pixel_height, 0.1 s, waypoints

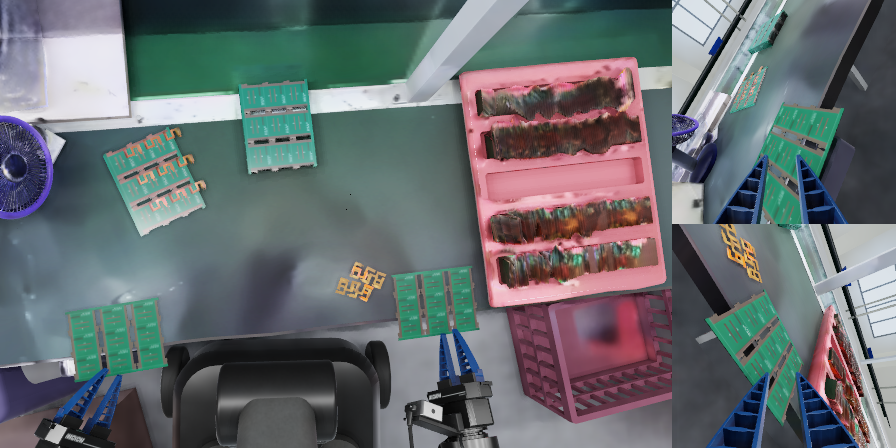R 289 824 -156, -7 39 92, 39 -84 38, 26. L -265 815 -206, 38 36 85, 50 70 -52, 25. Camera 862, 11 99 5, 99 -11 0

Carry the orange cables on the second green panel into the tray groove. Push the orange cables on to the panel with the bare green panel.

R452347030513484483499 L111387040514520510495
